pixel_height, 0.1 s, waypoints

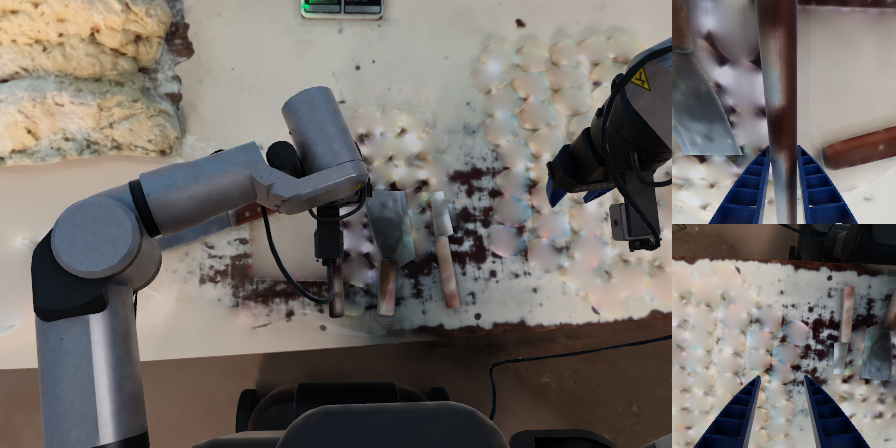R 323 690 178, 3 98 -19, -99 1 -13, 43. L -8 848 209, 0 100 0, -100 0 -5, 25. Camera 892, 0 98 20, 100 0 0

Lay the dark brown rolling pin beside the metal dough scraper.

R571196202500500500501 L331204033499500500475
